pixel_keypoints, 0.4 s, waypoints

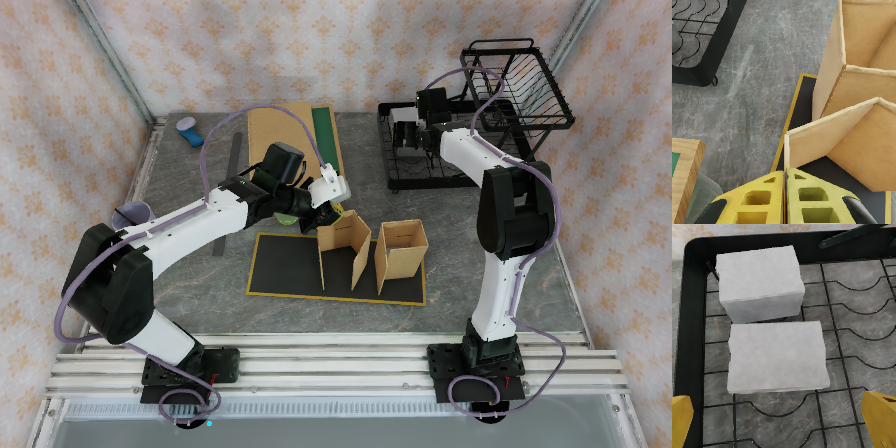R 217 -231 967, 3 -25 97, 100 3 -2, 95. L 6 -25 797, 77 16 61, 21 84 -49, 2. Camera 854, 0 -49 -87

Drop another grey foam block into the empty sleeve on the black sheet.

R591368516559367514604368514 L456467499505495493501471507
